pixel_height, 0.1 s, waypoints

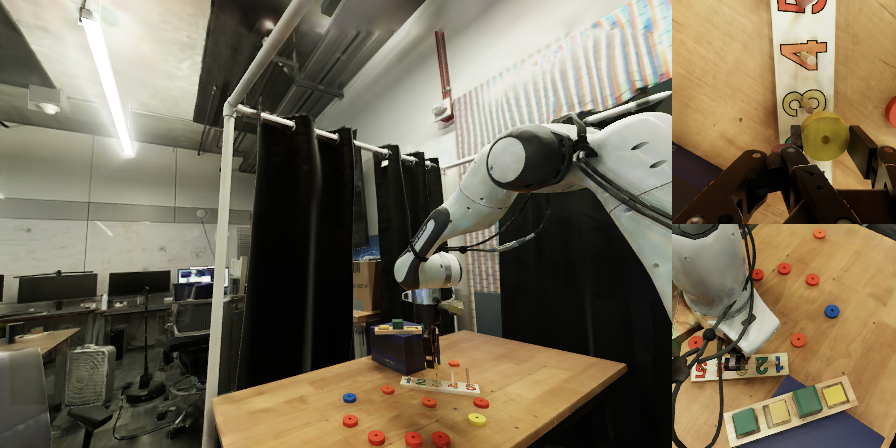R 266 306 852, -1 100 -1, -43 -1 -90, 35. Camera 381, 1 -14 99, 100 5 0

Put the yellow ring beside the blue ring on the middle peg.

R436363071500493499465
